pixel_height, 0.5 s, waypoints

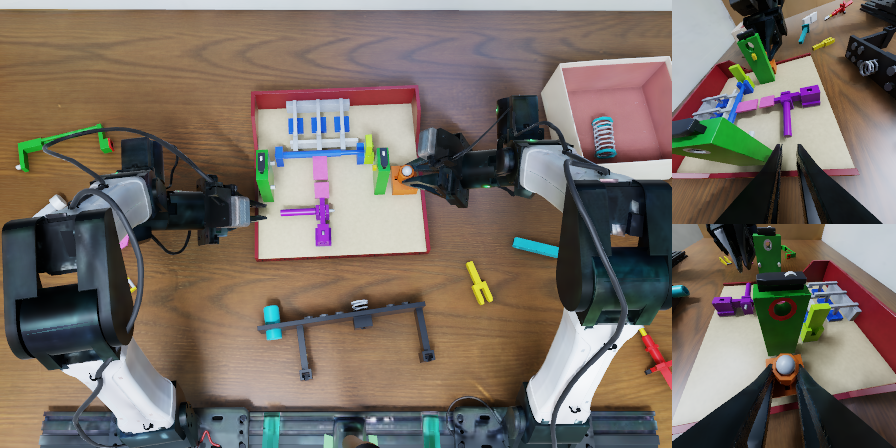R 126 841 372, -86 49 14, 14 -5 99, 23. L -118 833 304, 88 45 16, 4 26 -97, 16. Camera 900, 0 95 32, 100 0 0

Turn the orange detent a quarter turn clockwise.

R410177059494538500477 L259212067500500500501
